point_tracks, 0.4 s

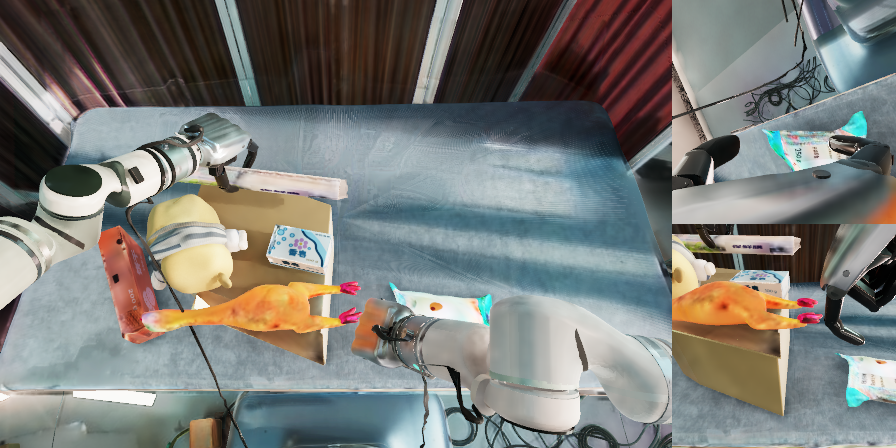R 100 198 583, 51 62 60, -73 -7 69, 72, tips 1 83 130, -8 142 145, -16 79 91, -33 80 78, -49 79 65. L -167 -80 706, 19 55 81, 33 -82 47, 37, tips -11 93 123, 4 123 150, 11 78 90, 26 80 78, 42 87 67. Camera 856, -2 -47 -88
0: (367.4, 322.6, 0.512)
1: (434.5, 372.6, 0.552)
2: (380.4, 353.3, 0.615)
3: (0.001, 0.083, 0.130)
4: (-0.008, 0.142, 0.145)
5: (-0.016, 0.079, 0.091)
6: (-0.033, 0.080, 0.078)
7: (-0.049, 0.079, 0.065)
10: (209.0, 126.7, 0.609)
11: (247.1, 165.6, 0.720)
12: (232.4, 190.9, 0.693)
13: (-0.011, 0.093, 0.123)
14: (0.004, 0.123, 0.150)
15: (0.011, 0.078, 0.090)
16: (0.026, 0.080, 0.078)
17: (0.042, 0.087, 0.067)

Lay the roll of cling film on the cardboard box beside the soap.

0: (367.2, 322.4, 0.512)
1: (433.8, 372.4, 0.552)
2: (380.8, 353.5, 0.614)
3: (0.000, 0.083, 0.130)
4: (-0.008, 0.143, 0.145)
10: (223.7, 144.1, 0.622)
11: (255.0, 192.1, 0.719)
12: (249.2, 200.4, 0.709)
